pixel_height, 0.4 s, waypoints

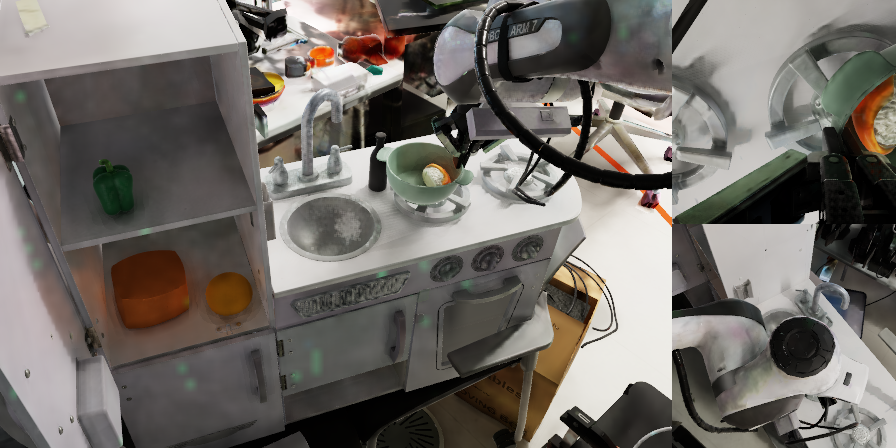R 195 554 770, -12 97 21, -98 -8 -19, 4. Camera 737, 0 67 74, 100 0 0

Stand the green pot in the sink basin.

R430173194497484498496
